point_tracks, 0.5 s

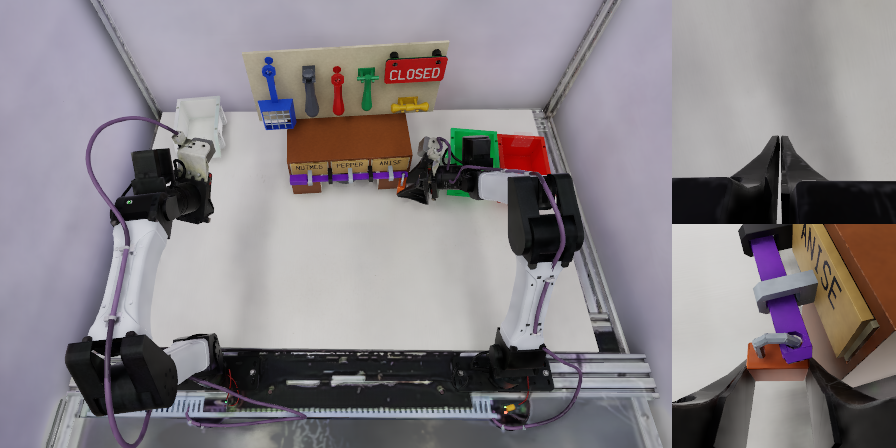R 168 -94 1069, -93 -4 36, 22 -85 47, 38. L -267 -35 904, 22 -21 95, 96 20 -17, 0. Camera 957, -3 -49 -87
0: (452.9, 186.7, 1.026)
1: (401.6, 195.7, 1.055)
2: (404.9, 177.0, 1.083)
10: (176.8, 218.5, 0.790)
11: (213.6, 208.2, 0.902)
12: (204.9, 206.4, 0.906)

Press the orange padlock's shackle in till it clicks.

0: (452.9, 186.7, 1.026)
1: (402.0, 193.2, 1.059)
2: (404.5, 179.4, 1.079)
10: (176.5, 215.1, 0.787)
11: (212.9, 203.0, 0.899)
12: (204.1, 201.0, 0.902)
